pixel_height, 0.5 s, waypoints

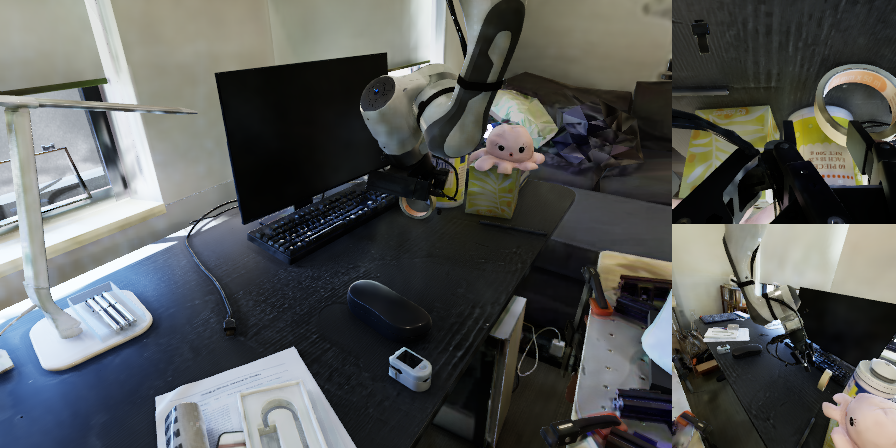R 196 374 948, 39 75 54, -82 0 58, 42. Camera 483, -2 43 90, 100 5 0

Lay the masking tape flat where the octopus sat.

R424192100500494500501
